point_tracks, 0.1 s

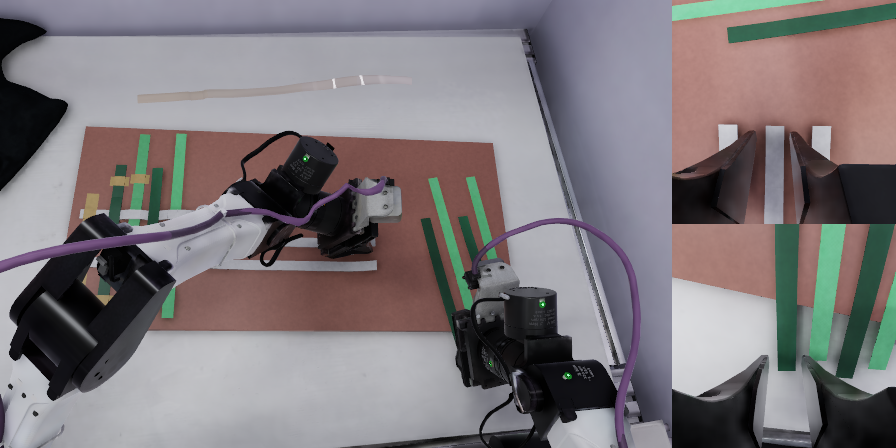R 191 187 830, -20 -6 98, 97 -18 19, 26. L 48 21 889, 80 22 56, 3 91 -41, 31. Camera 847, 11 -39 -91
0: (513.1, 383.8, 0.713)
1: (455.9, 359.8, 0.826)
2: (485.9, 352.6, 0.834)
10: (302.2, 219.9, 0.822)
11: (368.5, 253.6, 0.879)
12: (366.8, 222.7, 0.899)

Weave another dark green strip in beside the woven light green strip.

0: (512.6, 382.7, 0.714)
1: (455.3, 358.9, 0.826)
2: (484.9, 351.6, 0.835)
10: (302.1, 219.9, 0.822)
11: (368.5, 253.8, 0.879)
12: (366.8, 222.4, 0.900)
